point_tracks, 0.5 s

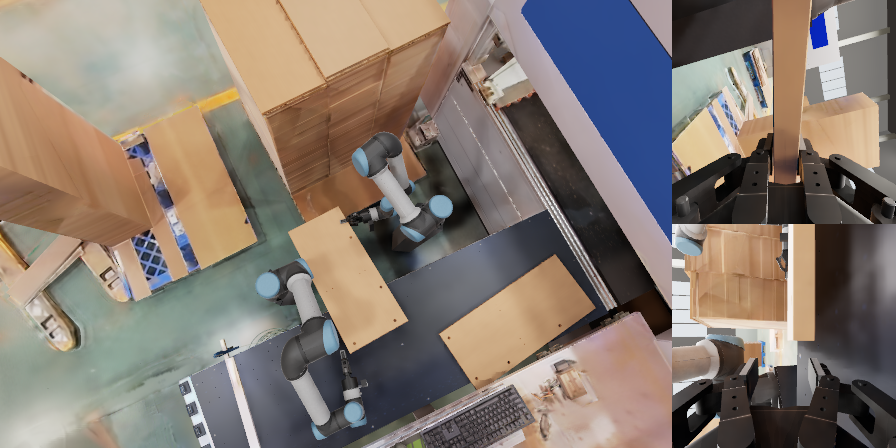R 36 620 1763, -21 -86 46, 12 45 89, 45. L 43 -9 2096, -97 25 0, -11 -44 -89, 18. Camera 1941, 0 -20 -98
0: (349.4, 381.5, 1.707)
1: (342.8, 353.8, 1.734)
2: (344.2, 355.7, 1.792)
10: (364.2, 217.0, 2.097)
11: (343.3, 220.9, 2.080)
12: (343.9, 223.8, 2.113)

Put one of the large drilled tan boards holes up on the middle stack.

0: (351.3, 380.1, 1.708)
1: (344.7, 352.4, 1.737)
2: (346.0, 354.6, 1.794)
10: (363.6, 215.9, 2.112)
11: (343.0, 220.6, 2.103)
12: (343.4, 222.2, 2.121)
